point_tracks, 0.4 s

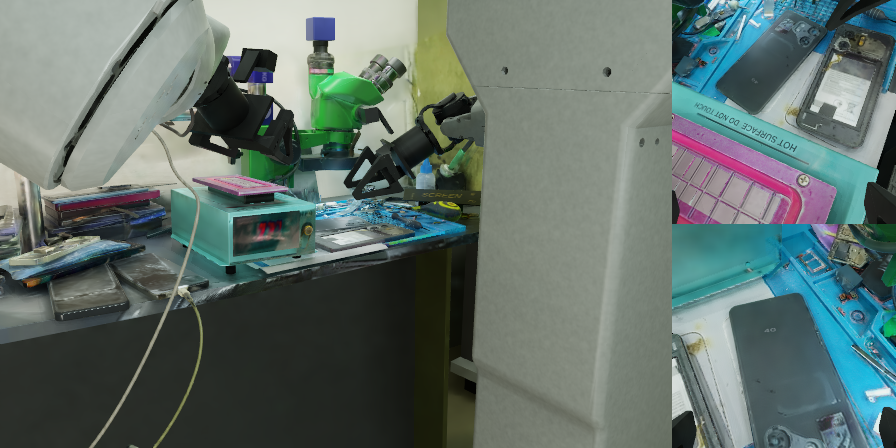R 33 -63 1070, -83 56 2, -13 -23 96, 89. L -106 -98 868, 33 47 82, 87 18 -45, 89. Camera 273, 0 -97 -25
0: (413.6, 147.3, 1.068)
1: (360.7, 193.2, 1.018)
2: (350.3, 181.8, 1.123)
10: (217.4, 98.0, 0.770)
11: (292.5, 158.3, 0.843)
12: (227.7, 148.2, 0.893)

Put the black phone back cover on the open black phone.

0: (385.7, 153.1, 1.082)
1: (341.2, 201.5, 1.020)
2: (323.1, 191.3, 1.117)
10: (219.0, 96.8, 0.787)
11: (296.4, 161.0, 0.842)
12: (240.7, 150.5, 0.907)
